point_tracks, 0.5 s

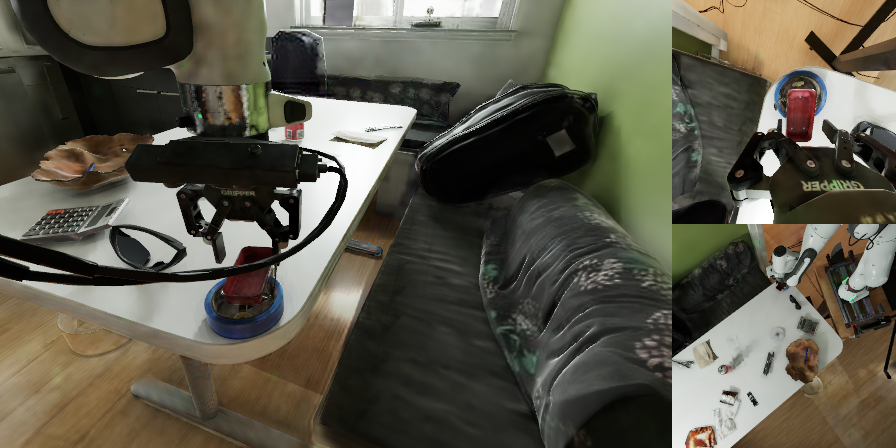R -114 45 429, -3 86 50, -100 -5 2, 72. Camera 317, 3 -86 -51
0: (237.9, 172.5, 0.369)
1: (283.9, 260.2, 0.428)
2: (214.4, 256.7, 0.430)

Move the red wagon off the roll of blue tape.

0: (244.5, 181.6, 0.379)
1: (288.1, 265.8, 0.439)
2: (220.2, 261.7, 0.441)
